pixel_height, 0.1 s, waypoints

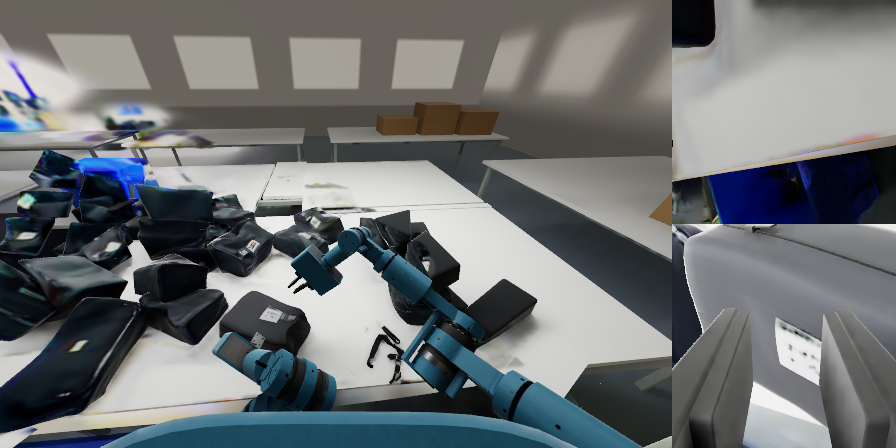R -136 573 476, -70 72 2, 67 67 -32, 19. L -241 578 261, -53 75 40, 73 64 -23, 68. Base. Camera 744, 0 56 83, 100 0 0

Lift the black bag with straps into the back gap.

R294287171500501500499 L239357166500500500499 B514503499
